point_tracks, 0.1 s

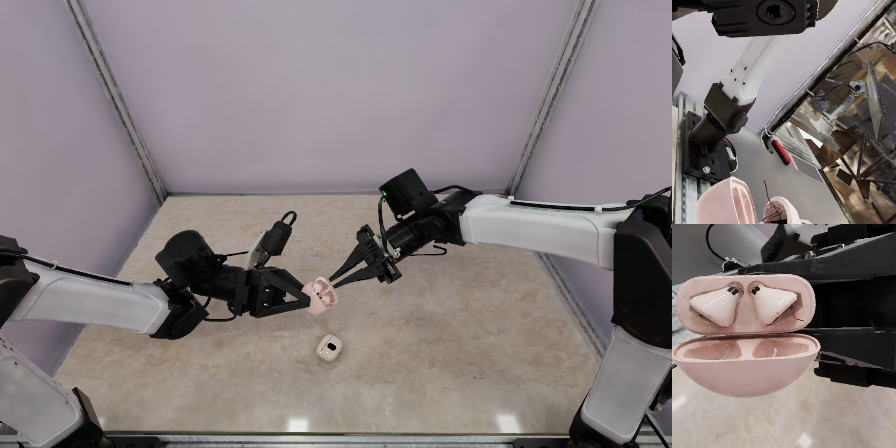R 4 93 566, -85 51 -12, -53 -82 24, 7. L -47 113 511, 94 12 -30, -30 -5 -95, 20. Camera 674, -2 -75 -67
0: (397.8, 242.3, 0.579)
1: (342.7, 286.4, 0.562)
2: (334.3, 272.8, 0.569)
10: (236.9, 284.9, 0.547)
11: (299.4, 301.1, 0.492)
12: (309.7, 296.8, 0.530)

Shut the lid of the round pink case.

0: (394.1, 247.4, 0.585)
1: (341.1, 292.9, 0.560)
2: (332.1, 279.3, 0.566)
10: (237.1, 285.5, 0.548)
11: (302.4, 300.7, 0.503)
12: (307.5, 298.7, 0.522)
